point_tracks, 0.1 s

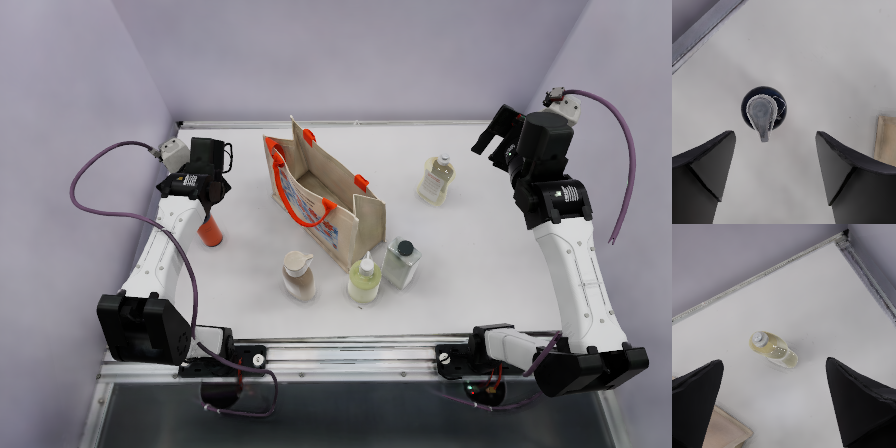R 342 -163 776, 22 -61 76, 91 41 7, 86. L -323 -60 892, -54 -12 83, 67 -65 34, 69. Camera 961, 0 -50 -87
0: (510.8, 174.5, 0.685)
1: (480.3, 133.3, 0.773)
2: (526.0, 155.2, 0.780)
10: (212.3, 202.1, 0.793)
11: (213.4, 186.8, 0.908)
12: (183.1, 210.7, 0.877)

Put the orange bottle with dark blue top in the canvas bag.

10: (211.5, 204.1, 0.796)
11: (208.8, 189.9, 0.909)
12: (179.6, 213.9, 0.875)
